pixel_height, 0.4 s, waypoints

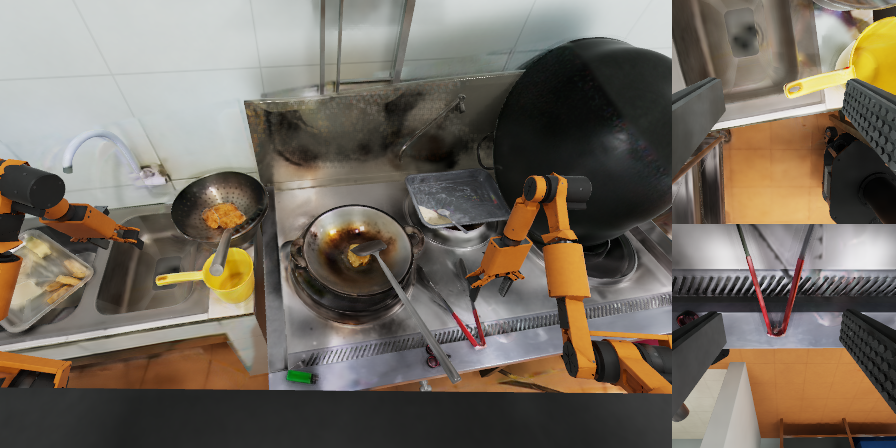R 414 747 361, 4 97 -23, 98 0 19, 72. L -483 651 432, 0 96 27, 100 -1 0, 72. Base. Camera 919, 3 79 62, 100 -4 0

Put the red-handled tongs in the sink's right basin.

R477307110500500500500 L137259207500500500500 B500500500
